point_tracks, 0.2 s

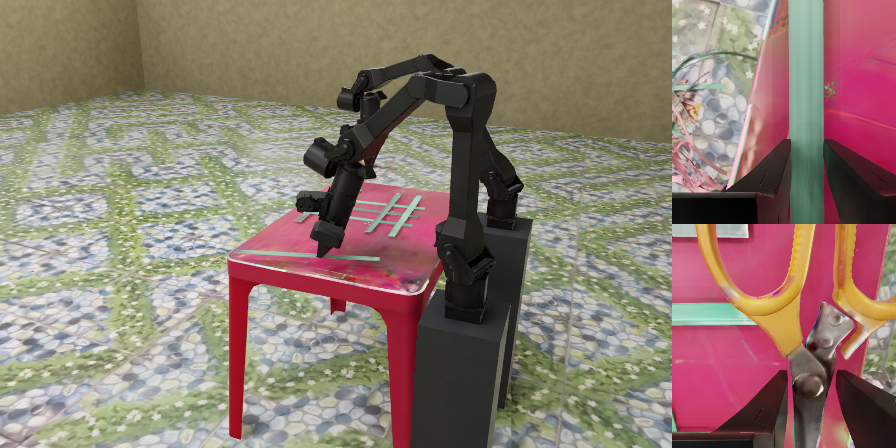R 98 -176 1616, 1 93 38, 35 -36 86, 21. L -29 56 1147, -33 86 39, 13 -37 92, 14. Camera 518, 0 -93 -37
0: (370.3, 123.1, 1.570)
1: (367.5, 165.8, 1.598)
2: (371.8, 162.1, 1.634)
10: (341.4, 200.5, 1.100)
11: (323.2, 247.8, 1.162)
12: (320.7, 254.6, 1.131)

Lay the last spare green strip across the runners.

0: (370.3, 123.1, 1.571)
1: (368.6, 164.8, 1.607)
2: (370.7, 163.0, 1.624)
10: (344.0, 187.3, 1.109)
11: (326.5, 235.2, 1.169)
12: (323.7, 238.8, 1.152)
